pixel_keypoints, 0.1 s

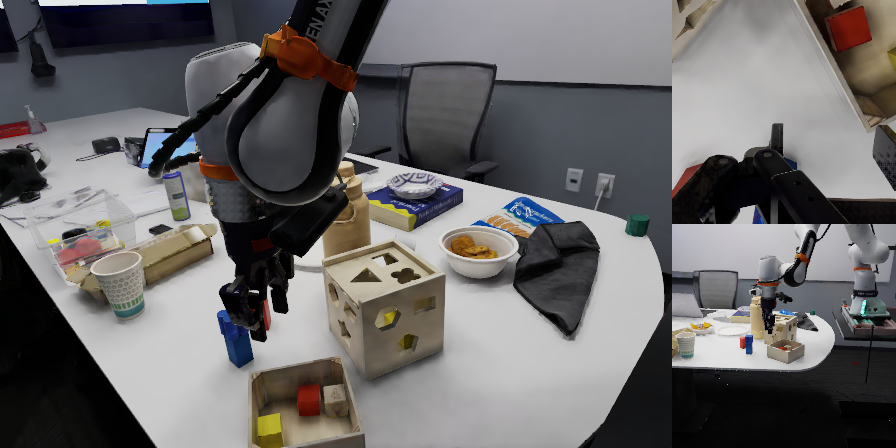R -90 132 585, 9 90 43, -37 43 -82, 58. Camera 481, -8 -90 -42

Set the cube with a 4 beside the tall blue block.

R466553441480651437474697452
